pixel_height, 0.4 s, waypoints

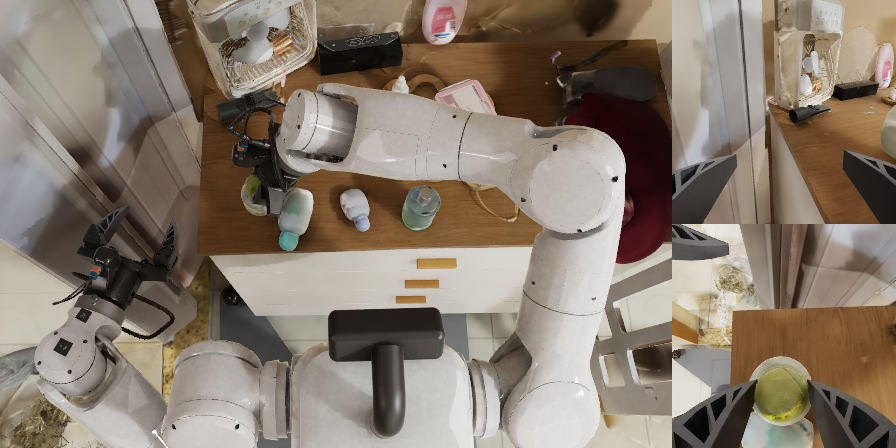R -119 950 358, -47 88 0, 1 1 100, 38. L -304 966 306, 26 26 93, 97 -2 -26, 90. Camera 1083, 1 96 30, 100 -1 0

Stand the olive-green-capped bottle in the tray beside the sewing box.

R351153147500501501462 L148219117
